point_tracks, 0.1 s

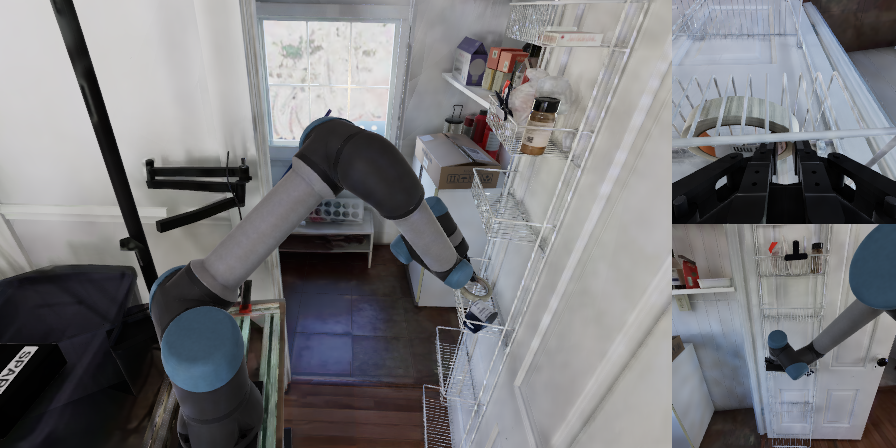R 421 157 1091, 56 71 43, 14 -59 80, 13. Camera 672, 2 -85 -53
0: (455.3, 248.3, 1.039)
1: (472.3, 278.4, 1.077)
2: (470.5, 270.8, 1.104)

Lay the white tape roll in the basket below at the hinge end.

0: (455.1, 248.9, 1.041)
1: (471.7, 277.3, 1.084)
2: (470.7, 272.8, 1.100)
